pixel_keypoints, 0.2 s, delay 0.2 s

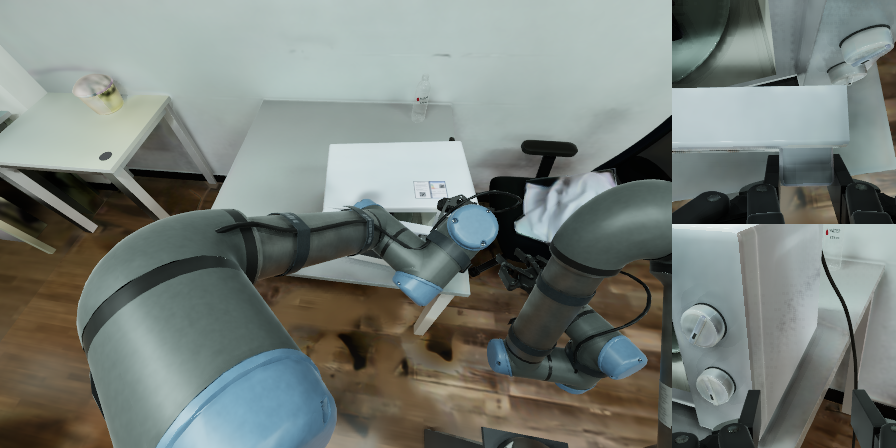R 474 87 781, -24 -58 78, 96 -27 9, 52. L 279 67 760, 18 20 96, 96 19 -22, 28. Camera 919, -8 -55 -83

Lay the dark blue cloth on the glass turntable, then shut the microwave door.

R706596500659553499684540500 L616513520609524522601524513
